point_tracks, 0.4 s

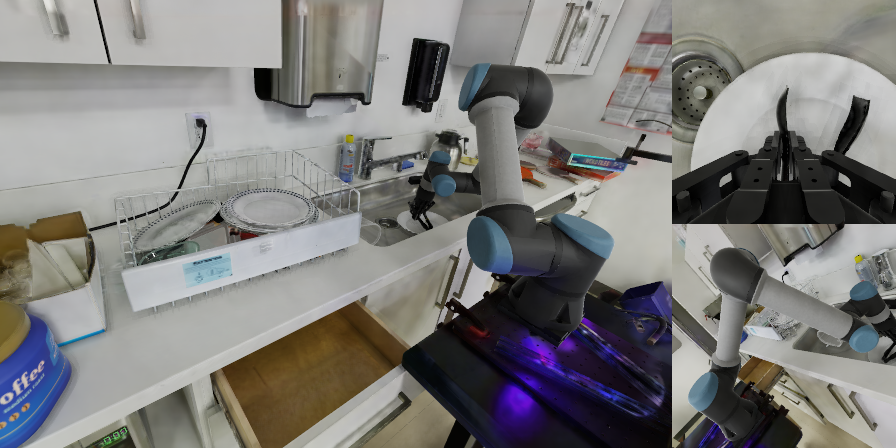R 350 -36 1418, -16 75 64, 92 -12 37, 6. Camera 538, 8 -87 -49
0: (425.7, 193.4, 1.341)
1: (413.8, 216.0, 1.413)
2: (418.8, 215.4, 1.423)

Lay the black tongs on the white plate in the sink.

0: (425.5, 193.9, 1.342)
1: (410.4, 216.9, 1.408)
2: (421.8, 215.4, 1.430)
